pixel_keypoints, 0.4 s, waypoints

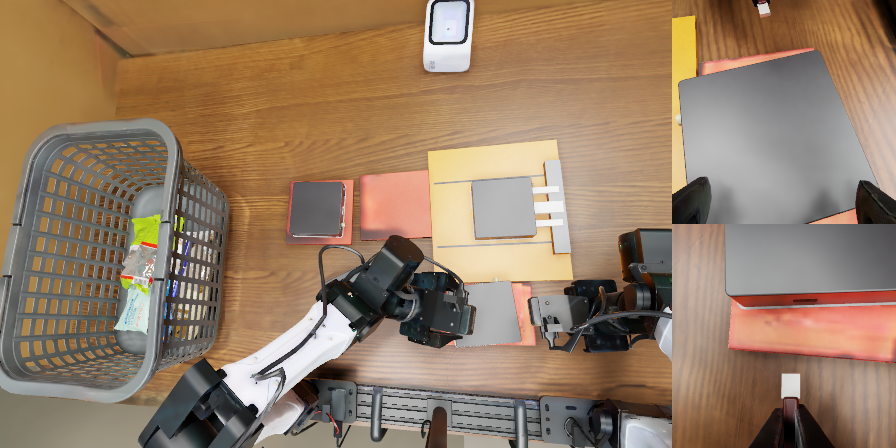R 364 154 721, -20 27 94, -5 -96 27, 6. L 203 150 746, 87 23 43, -18 97 -16, 68. Camera 858, -24 -21 -95

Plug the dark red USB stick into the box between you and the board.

R763629533709645530706628527 L563618506618677500625595503
